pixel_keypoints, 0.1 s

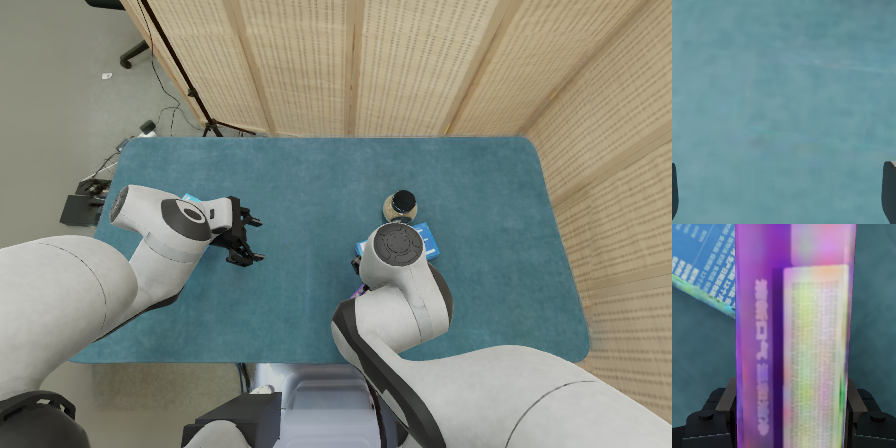R 90 148 731, 1 37 93, 73 63 -26, 36. L -198 43 784, 53 24 81, 16 92 -37, 85. Camera 859, 0 -37 -93

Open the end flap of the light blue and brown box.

R529576505521586498527596510 L371499513412543511411492507
